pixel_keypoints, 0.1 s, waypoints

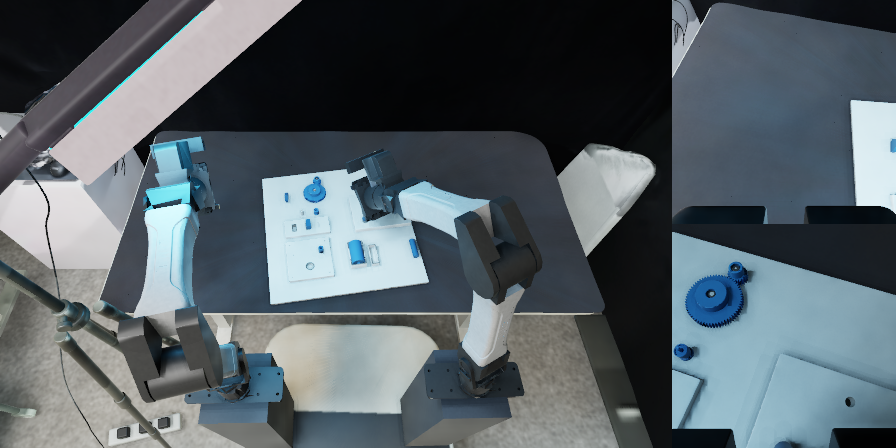R 80 -27 1039, -30 -5 95, 89 -39 25, 13. L -285 -37 887, -16 -19 97, 97 -19 12, 0. Camera 917, 0 -55 -84

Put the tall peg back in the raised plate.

R551491506528490507535486504 L359489500374473500364476500
